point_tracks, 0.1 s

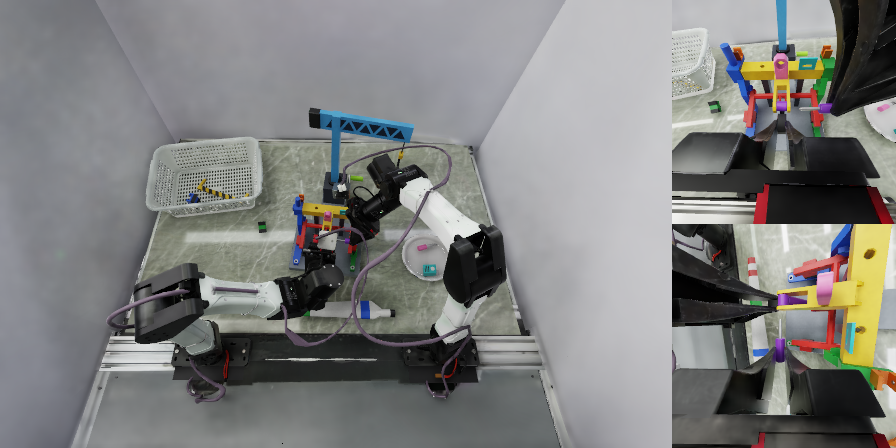R 43 39 894, -72 51 47, 9 -60 79, 14. L -32 64 901, 12 -73 68, 99 13 -3, 14. Camera 952, 2 -50 -86
0: (387.3, 215.5, 0.838)
1: (351.7, 242.6, 0.881)
2: (352.3, 234.7, 0.907)
10: (317.3, 285.0, 0.820)
11: (330.3, 248.4, 0.901)
12: (318.1, 246.8, 0.902)

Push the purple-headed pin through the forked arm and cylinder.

0: (384.4, 214.5, 0.838)
1: (349.2, 239.7, 0.887)
2: (349.5, 234.8, 0.903)
10: (317.3, 285.0, 0.820)
11: (327.8, 248.1, 0.901)
12: (320.6, 247.1, 0.902)
